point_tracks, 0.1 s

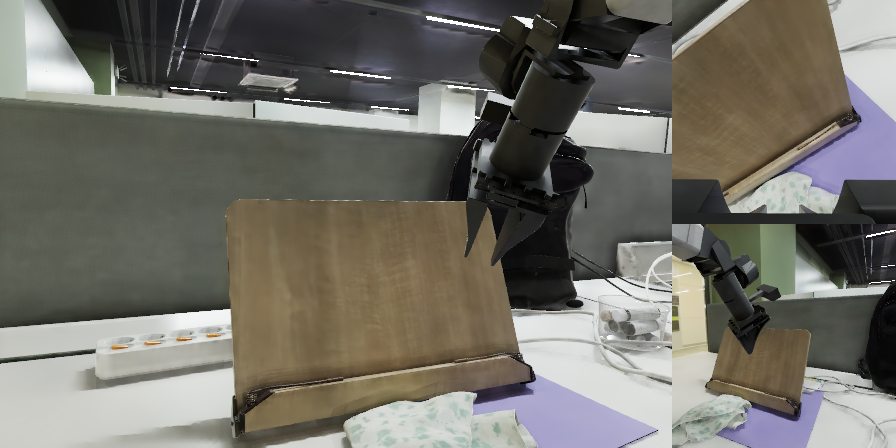R 164 30 496, -16 74 65, 94 31 -13, 28. Camera 281, 3 -99 -10
0: (529.9, 161.3, 0.418)
1: (461.9, 244.4, 0.499)
2: (503.8, 257.8, 0.493)

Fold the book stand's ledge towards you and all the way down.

0: (517.6, 195.3, 0.456)
1: (467.0, 276.9, 0.530)
2: (505.1, 296.2, 0.506)
